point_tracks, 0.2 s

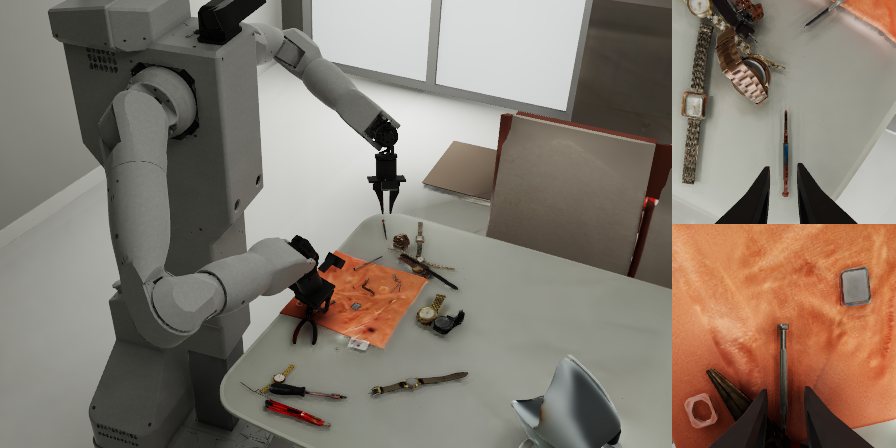R -38 204 1957, 24 64 73, 73 38 -57, 25. L 140 -40 2217, 2 97 26, -100 3 -3, 19. Camera 1292, 0 -83 -56
0: (307.5, 278.4, 1.869)
1: (314.0, 303.0, 1.970)
2: (327.2, 311.2, 1.944)
10: (386.3, 167.3, 2.186)
11: (379.5, 209.9, 2.216)
12: (393.4, 209.5, 2.218)

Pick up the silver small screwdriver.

0: (307.9, 279.8, 1.872)
1: (314.3, 304.0, 1.974)
2: (327.6, 312.2, 1.948)
10: (386.3, 167.3, 2.186)
11: (379.2, 209.9, 2.216)
12: (393.7, 209.5, 2.218)
